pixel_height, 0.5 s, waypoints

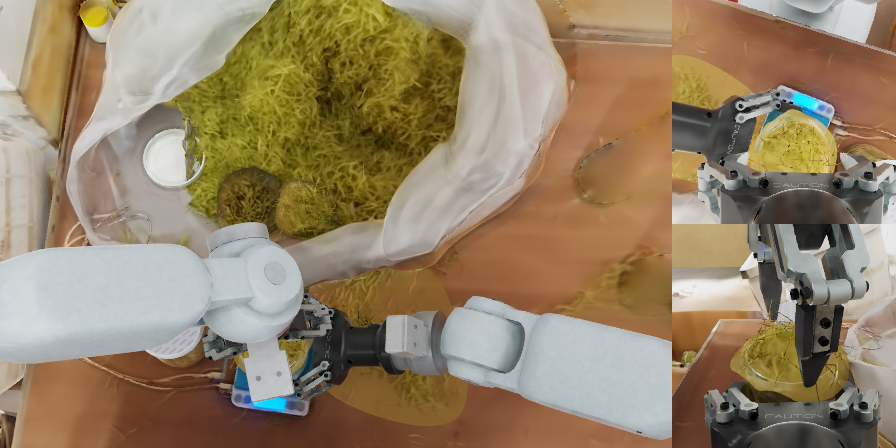R -94 1166 191, -90 43 6, 6 0 100, 85. L -79 1109 186, 0 100 0, -97 0 -23, 101. Camera 1250, 0 96 29, 100 0 0

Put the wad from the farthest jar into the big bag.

R264348081500500499489 L272346132500499500476
